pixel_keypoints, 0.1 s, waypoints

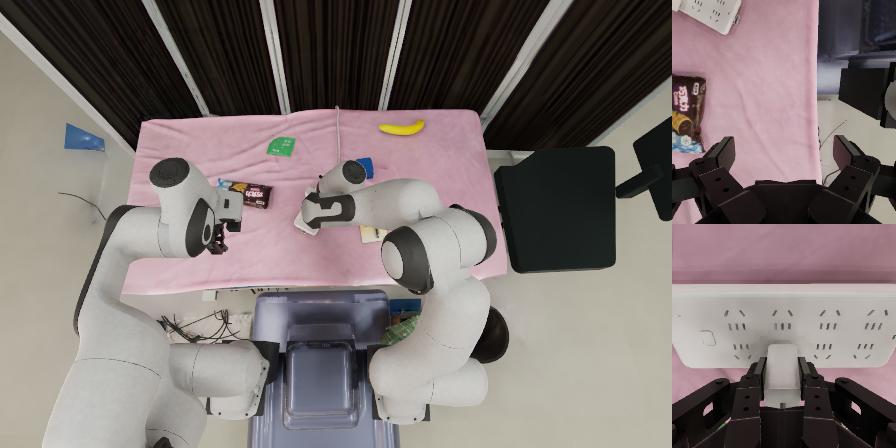R -69 -96 1228, -36 13 92, -48 82 -30, 26. L -291 21 919, 0 35 94, 0 94 -35, 85. Camera 1188, 1 -34 -94

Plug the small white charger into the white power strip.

R493453511483460507480467513
